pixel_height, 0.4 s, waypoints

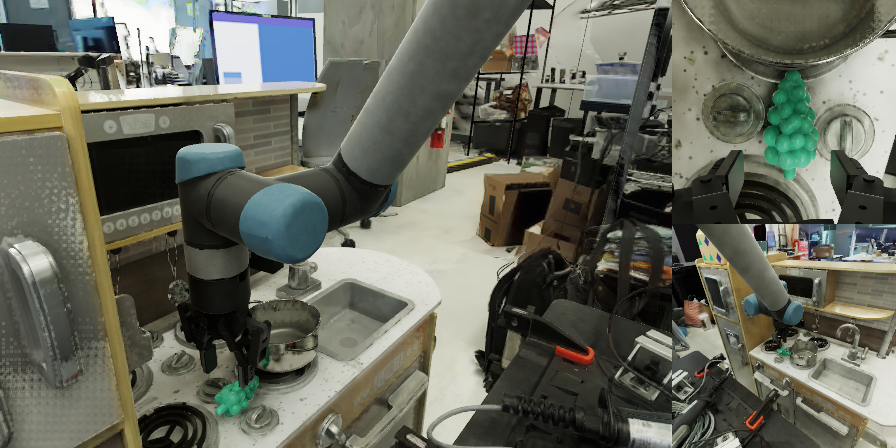R -140 403 496, 0 100 0, 89 0 -45, 53. Camera 478, 1 36 93, 100 -2 0

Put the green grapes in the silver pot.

R224388049500524500501
